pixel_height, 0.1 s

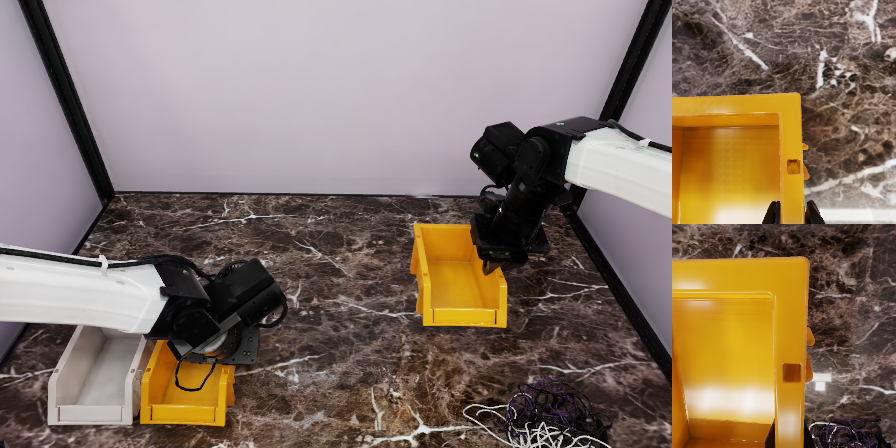R 248 506 502, -7 99 15, 100 7 -1, 9. L -156 601 423, -3 87 49, 100 5 -1, 10. Camera 671, 1 64 77, 100 -1 0

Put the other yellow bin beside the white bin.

R490268165500500500491 L230351058499501501490
